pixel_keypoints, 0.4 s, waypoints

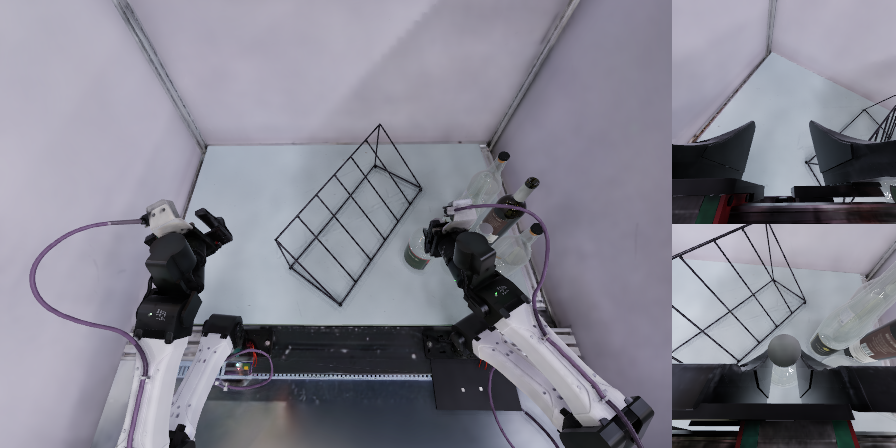R 251 13 758, -13 -67 74, 99 -12 6, 32. L -315 10 690, -29 -67 69, 90 -44 -5, 86. Camera 856, -2 -51 -86

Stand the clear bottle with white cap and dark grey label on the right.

R616561498582512502609508503 L367564500388491500349521500
